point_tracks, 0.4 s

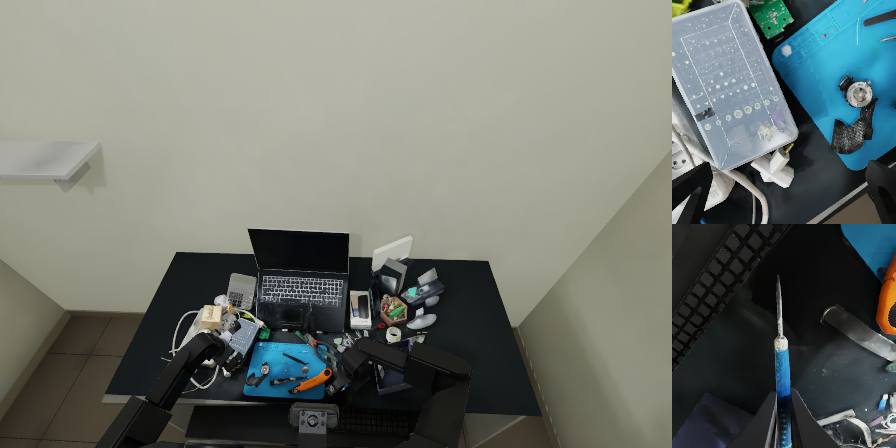R 56 545 1112, 1 70 72, -64 -54 54, 8. L -372 456 1133, 23 46 86, 77 45 -45, 99. Camera 1257, -2 -69 -72
0: (352.9, 367.1, 1.026)
1: (354.6, 383.3, 1.105)
2: (349.2, 376.8, 1.120)
10: (212.3, 347.7, 1.030)
11: (242.0, 362.9, 1.105)
12: (221.3, 341.7, 1.160)

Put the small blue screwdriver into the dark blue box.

0: (384.7, 354.5, 1.013)
1: (383.4, 370.5, 1.095)
2: (379.5, 365.7, 1.106)
10: (212.3, 347.7, 1.030)
11: (242.0, 362.9, 1.106)
12: (221.3, 341.6, 1.160)
